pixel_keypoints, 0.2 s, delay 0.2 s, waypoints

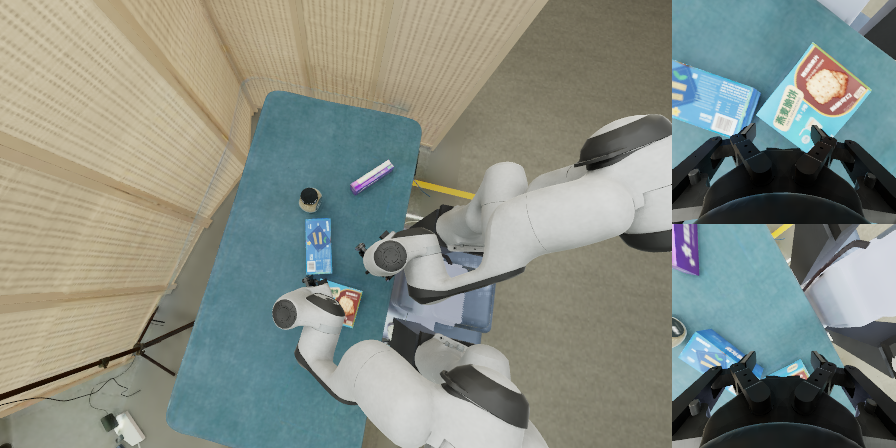R 121 131 920, 0 19 98, 70 70 -14, 85. L -60 252 981, 20 10 97, 34 93 -17, 85. Camera 1092, 0 -19 -98

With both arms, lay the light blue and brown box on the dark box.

R535582538522563534540601532 L467633485482643486473600487
